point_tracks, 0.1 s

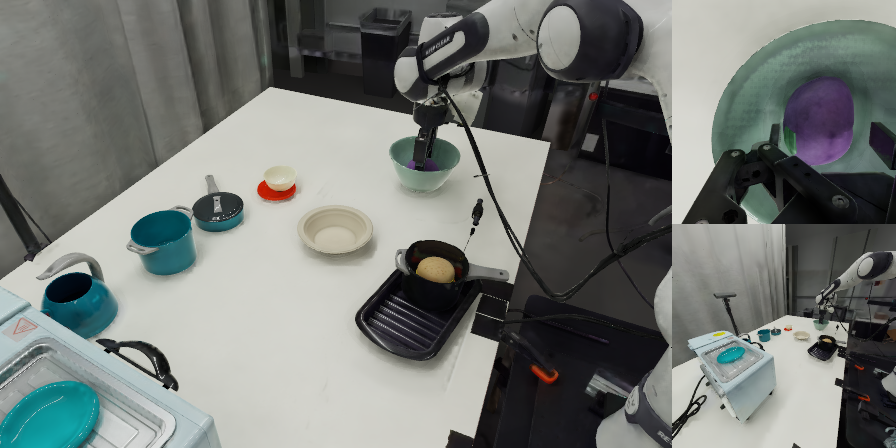R 210 -144 1181, 0 78 63, -36 58 -73, 77. Camera 682, 0 -78 -62
0: (429.2, 118.3, 1.106)
1: (427.7, 154.3, 1.216)
2: (418.5, 174.3, 1.146)

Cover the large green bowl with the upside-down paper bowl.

0: (430.9, 98.6, 1.070)
1: (429.4, 137.2, 1.180)
2: (420.6, 156.6, 1.114)
